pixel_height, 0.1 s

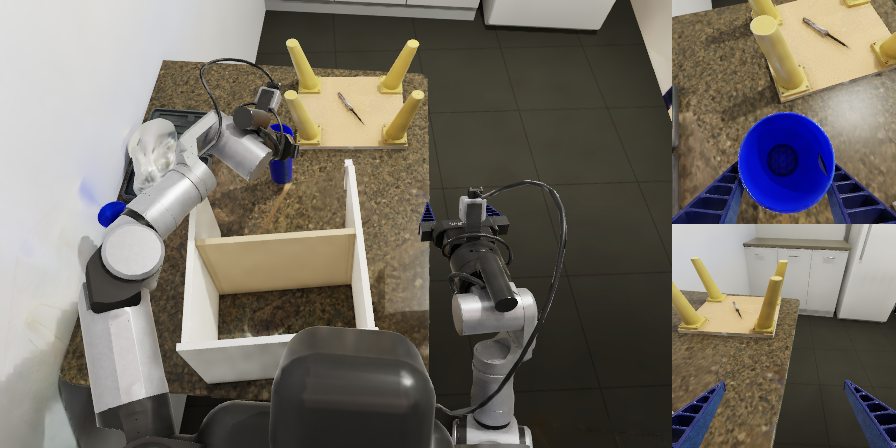R 246 870 543, -7 28 96, 100 -3 8, 103. L -122 885 707, 18 74 65, 96 1 -28, 62. Camera 1051, 1 87 49, 100 -1 0

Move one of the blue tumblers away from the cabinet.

L285146151499501500460
